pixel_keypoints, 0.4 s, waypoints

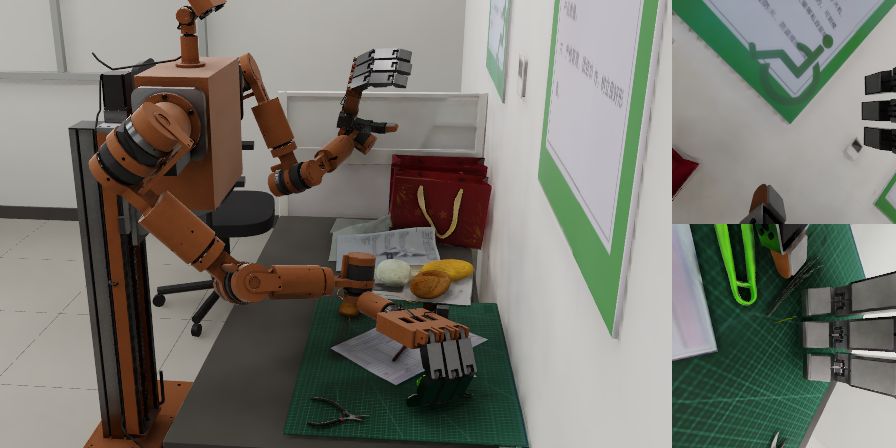R 219 334 1584, 4 94 34, 34 -33 88, 30, tips -135 -56 128, -128 -89 123, -105 -116 122, -85 -144 112. L 168 -316 2195, 92 38 6, 37 -85 -38, 121, tips -131 38 143, -217 178 107, -191 209 105, -162 233 93. Camera 866, 0 -94 -34

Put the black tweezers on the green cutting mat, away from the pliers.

R609674496606761503610742499t499500499i499500498m499500497r499500500 L521303501571294501550363501t500500500i501499501m501499501r500500500
